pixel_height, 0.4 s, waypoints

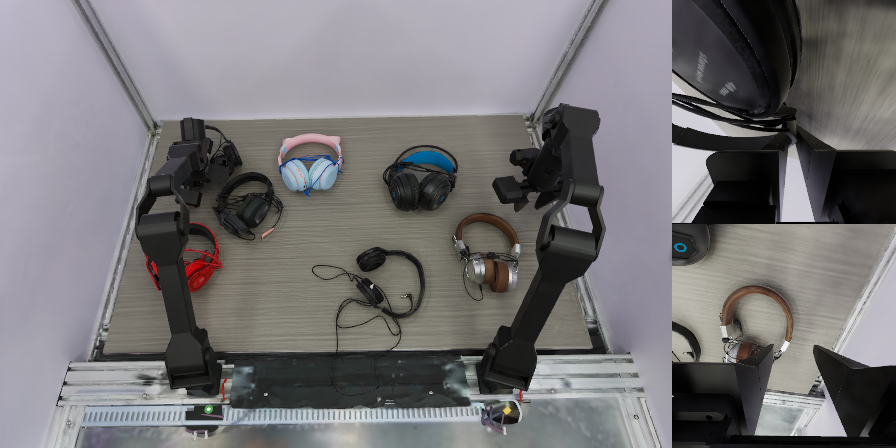R 423 821 524, 0 99 -12, 99 2 16, 45. L -414 937 710, -37 84 41, -17 37 -91, 5. Camera 960, -2 86 51, 100 2 0

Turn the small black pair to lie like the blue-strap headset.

R528207139500500500499 L191172041501500500495
